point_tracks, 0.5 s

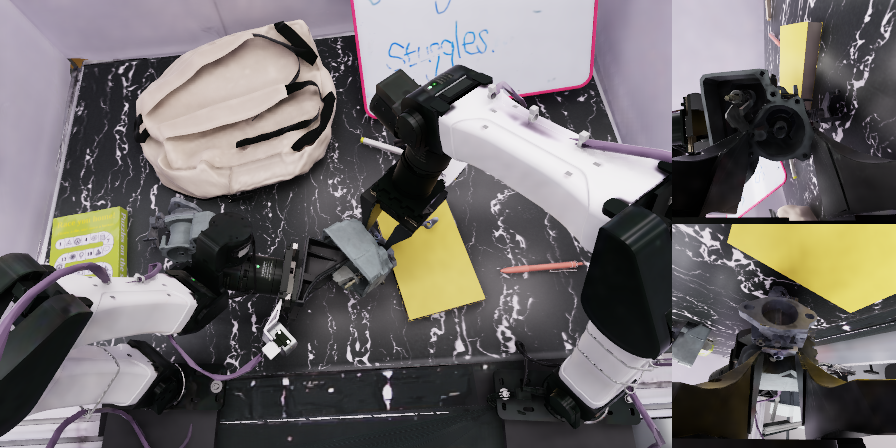R 70 11 634, -16 54 83, 75 61 -25, 37. L 5 67 657, 97 18 14, -21 44 87, 62. Camera 717, -8 -36 -93
0: (405.2, 182.8, 0.535)
1: (367.4, 220.1, 0.641)
2: (396.7, 243.1, 0.627)
10: (263.2, 253.9, 0.640)
11: (334.0, 275.4, 0.692)
12: (345.2, 256.9, 0.621)

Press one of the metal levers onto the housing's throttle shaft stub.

0: (405.6, 182.8, 0.539)
1: (377.1, 226.6, 0.641)
2: (387.2, 234.7, 0.636)
10: (262.8, 253.7, 0.641)
11: (335.9, 271.1, 0.677)
12: (341.7, 261.6, 0.641)
